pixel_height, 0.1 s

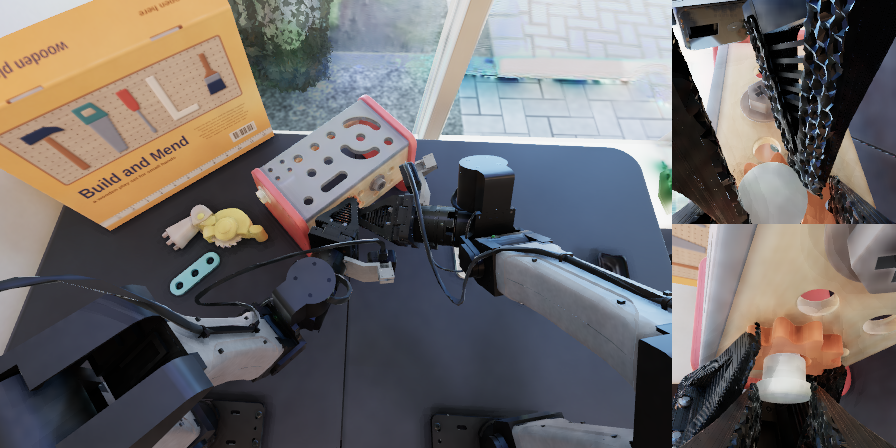R 29 494 219, -92 32 25, 36 92 17, 25. L 11 502 233, 37 18 91, 3 98 -20, 47. Camera 614, -2 92 39, 100 3 0

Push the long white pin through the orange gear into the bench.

R365224119500501500475 L351211117502501499456
